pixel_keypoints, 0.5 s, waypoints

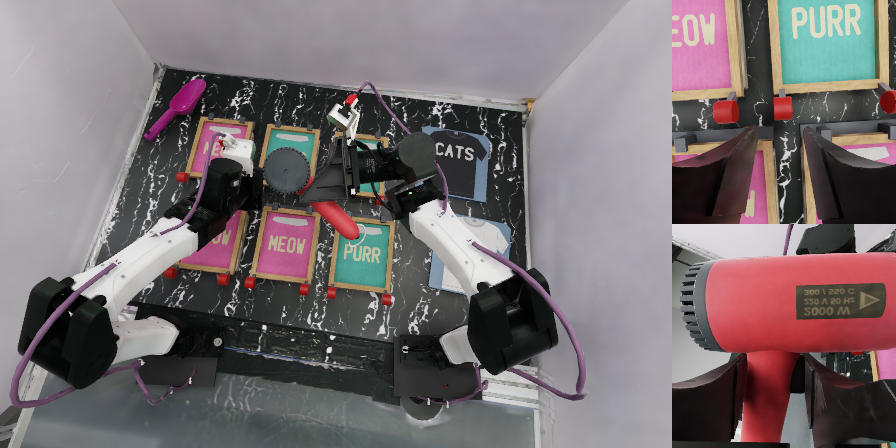R -51 -53 578, -99 11 -10, -11 -12 99, 54. L -211 -86 825, 12 -49 86, 98 17 -4, 48. Camera 856, 1 -30 -95

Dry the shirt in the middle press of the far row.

R542448500475460515474457483 L404478545434444535404439534
